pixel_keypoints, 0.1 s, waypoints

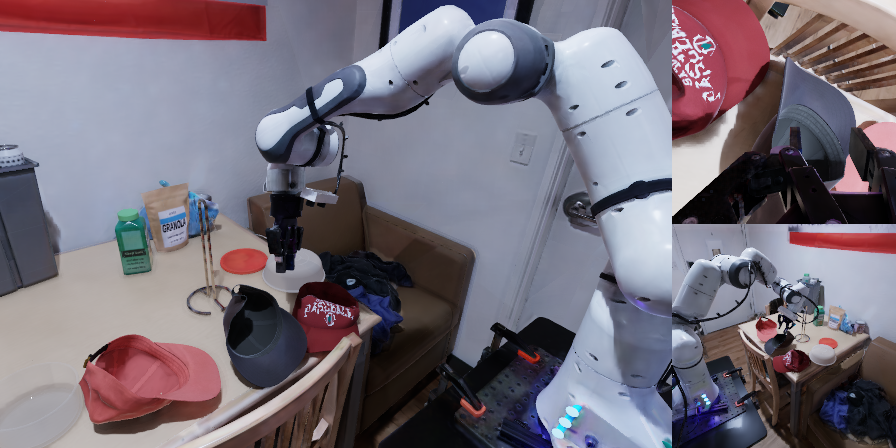R -115 98 874, -1 100 3, -35 2 -94, 40. Camera 691, 7 -90 -43

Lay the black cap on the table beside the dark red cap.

R453489499458565498447570505
